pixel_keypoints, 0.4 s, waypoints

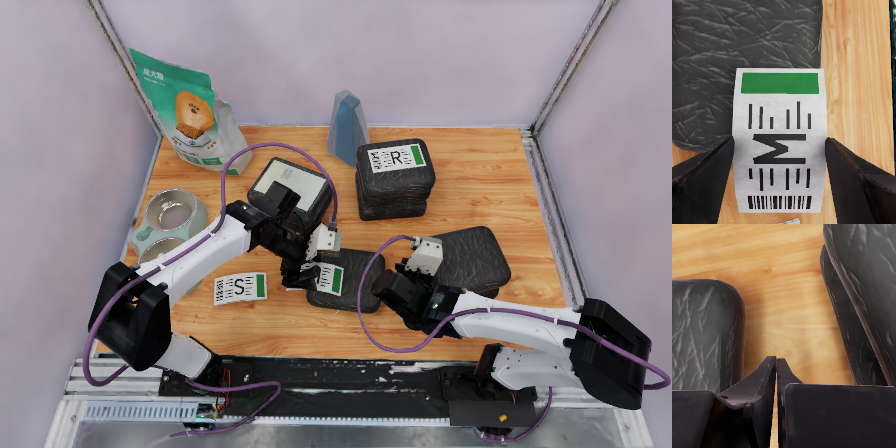R 152 128 940, 4 -40 92, 98 21 5, 0. L -44 107 900, 71 48 52, -12 81 -57, 68. Camera 947, -1 -51 -86

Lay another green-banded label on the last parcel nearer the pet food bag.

R572629500561582500569584500 L461525502500579516503537500
